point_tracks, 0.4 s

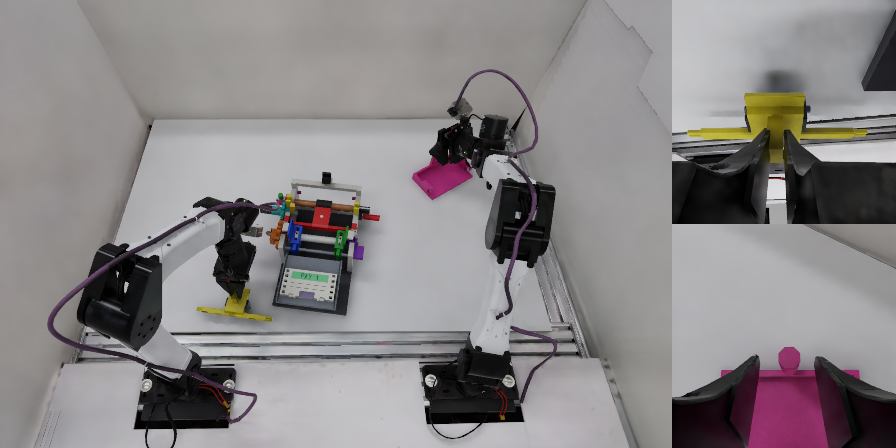R 288 -215 1131, -50 -42 76, 84 -46 30, 44. L -230 157 944, -1 60 80, 99 12 -8, 12. Camera 946, 0 -53 -85
0: (471.9, 159.9, 1.040)
1: (430.7, 151.6, 1.122)
2: (448.1, 142.4, 1.141)
10: (226.4, 265.1, 0.848)
11: (243.6, 292.6, 0.943)
12: (230.3, 290.7, 0.945)

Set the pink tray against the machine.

0: (471.2, 159.7, 1.045)
1: (430.4, 150.8, 1.126)
2: (448.2, 141.6, 1.145)
10: (224.6, 261.8, 0.832)
11: (240.3, 288.6, 0.929)
12: (231.9, 287.4, 0.931)
